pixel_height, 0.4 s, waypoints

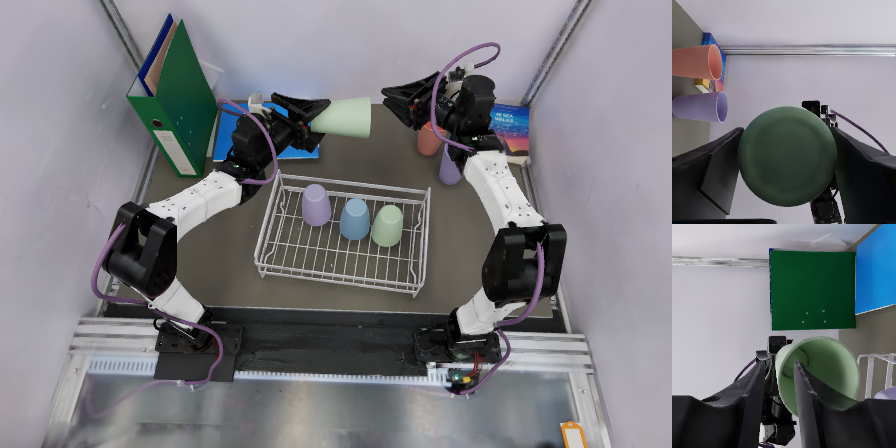R 112 609 638, -67 10 73, 13 99 -3, 25. L -30 655 625, 60 3 80, 2 -100 3, 70. Camera 970, 0 88 47, 100 0 0

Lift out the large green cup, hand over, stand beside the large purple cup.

R390096363502501500501 L324115315500500500460
